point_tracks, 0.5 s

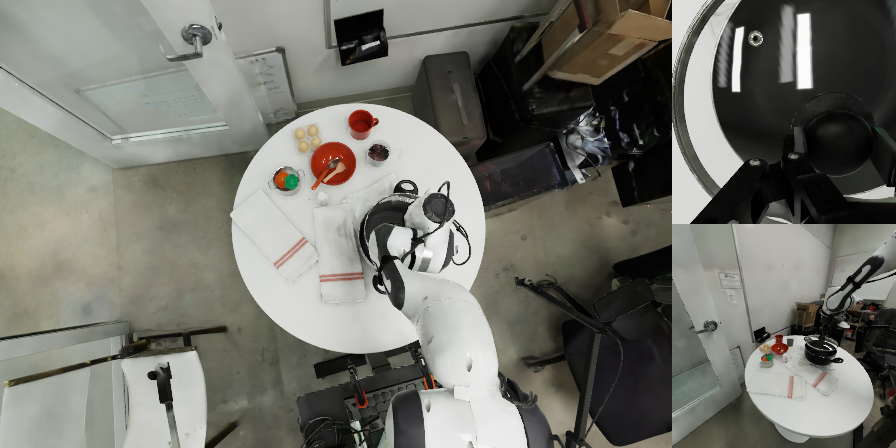R 210 14 1102, -1 15 99, -99 10 -3, 47. Camera 1287, -1 -17 -99
0: (414.7, 222.3, 0.983)
1: (416.8, 227.5, 1.102)
2: (394.9, 229.8, 1.101)

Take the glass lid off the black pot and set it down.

0: (448.8, 206.2, 0.972)
1: (441.2, 214.8, 1.091)
2: (432.4, 215.8, 1.090)
